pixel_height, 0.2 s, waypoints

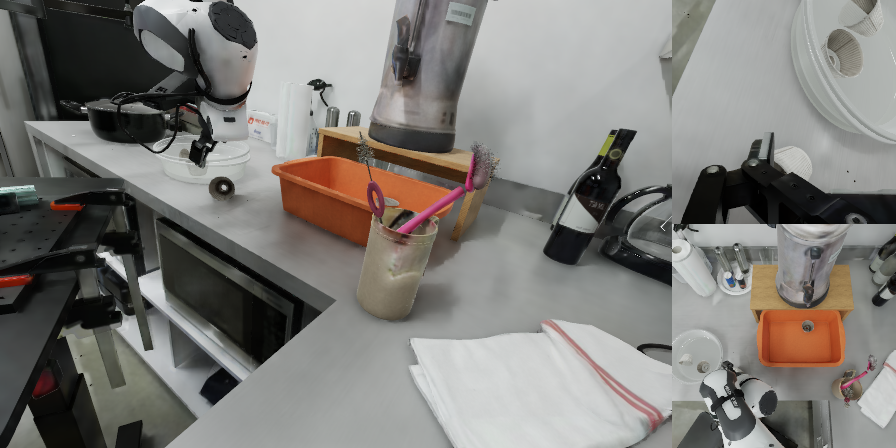R -274 191 716, -35 74 58, 28 -51 81, 89. Camera 299, 6 42 91, 99 -14 0

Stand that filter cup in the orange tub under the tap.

R217151114505529515499
